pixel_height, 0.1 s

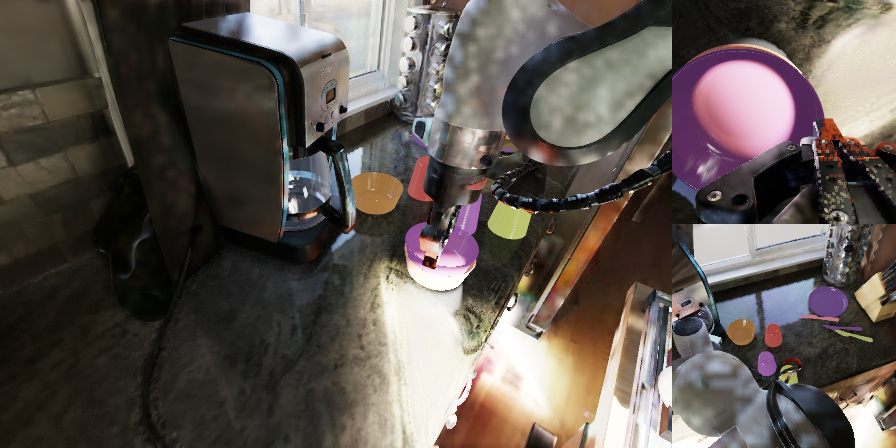R 154 364 390, -5 100 -7, -51 -9 -86, 2. Camera 442, 1 61 79, 100 -2 0

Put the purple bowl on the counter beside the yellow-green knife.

R437237123500500499498
